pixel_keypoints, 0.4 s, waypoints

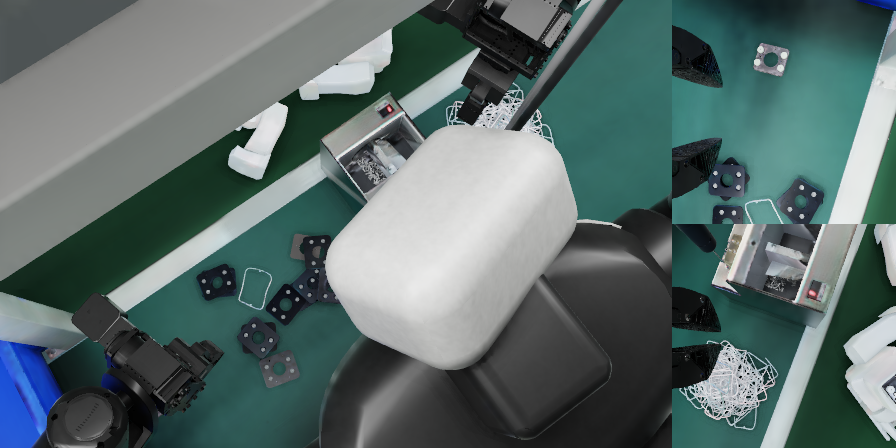R 194 -161 1011, -5 26 97, 56 -80 24, 11. L -200 222 1017, 1 23 97, 63 -76 17, 51. Camera 1128, 0 -23 -97

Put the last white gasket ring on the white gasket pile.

R555351461534416464542393465 L343727500379699500344761500
